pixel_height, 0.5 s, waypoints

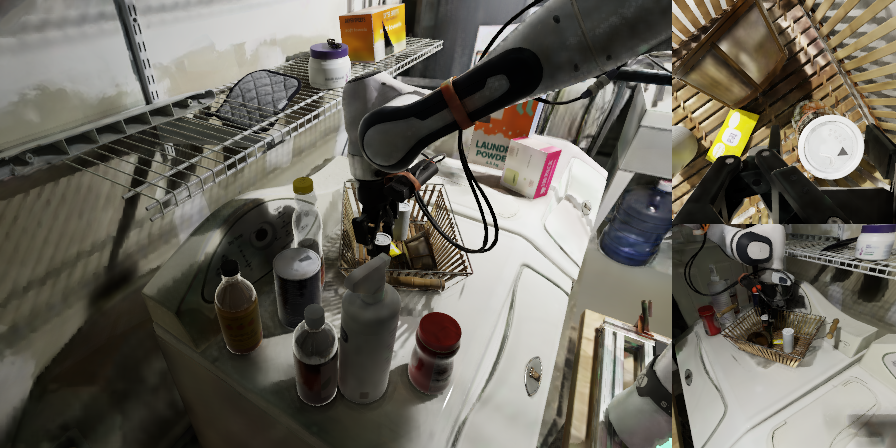R 95 523 638, 14 98 -12, -60 -1 -80, 60. Camera 593, 0 59 81, 100 0 0

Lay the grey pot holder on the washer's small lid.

R368176206504515533500
